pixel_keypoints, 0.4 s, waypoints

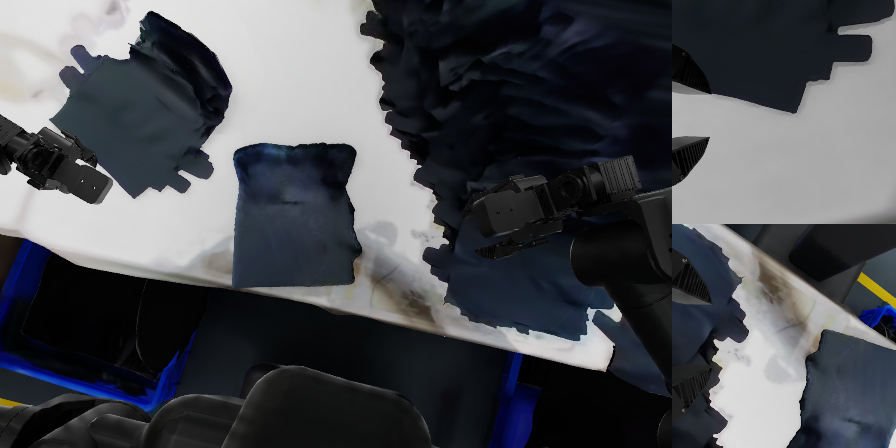R 223 13 830, -36 28 89, -29 -94 18, 50. L -464 -94 959, -6 9 99, -52 85 -10, 36. Camera 992, 0 -23 -97

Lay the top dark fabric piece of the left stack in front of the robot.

R627461526607520532580475523 L230396543239435534263400539
